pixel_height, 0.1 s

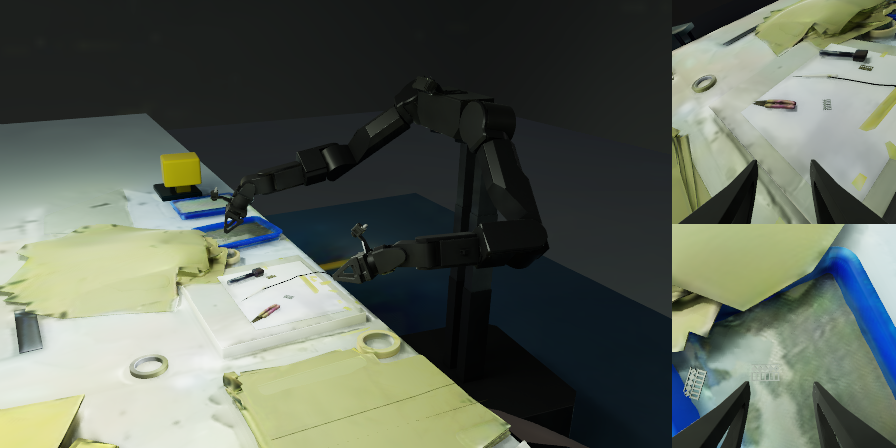R -378 763 2054, -49 87 -5, -14 -2 99, 49. L 9 670 1459, -89 42 18, 29 20 94, 40. Camera 819, 0 34 94, 100 0 0

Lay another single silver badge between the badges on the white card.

R226229057498498500501 L340275149500500500501
